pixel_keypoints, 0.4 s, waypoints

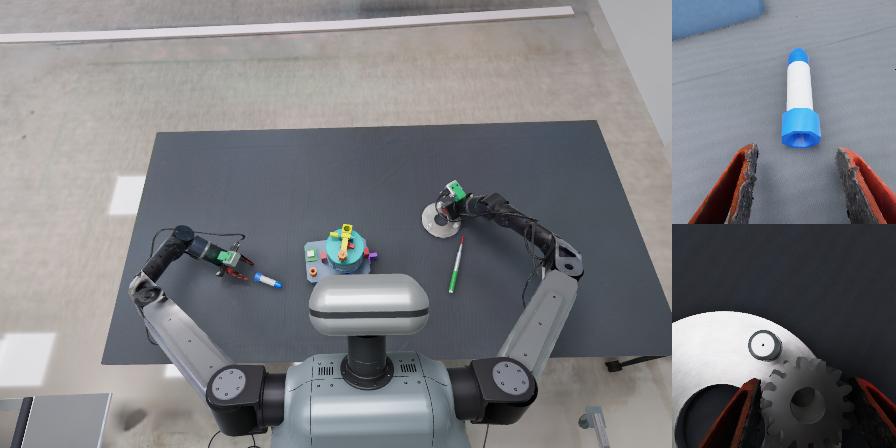R 403 -62 1290, -23 -5 97, 87 -47 18, 42. L -291 154 1197, 79 49 37, -36 86 -36, 42. Camera 1189, -2 -40 -92

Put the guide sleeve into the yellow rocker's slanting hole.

R636466471613469476617465471 L379545500407584498418555501
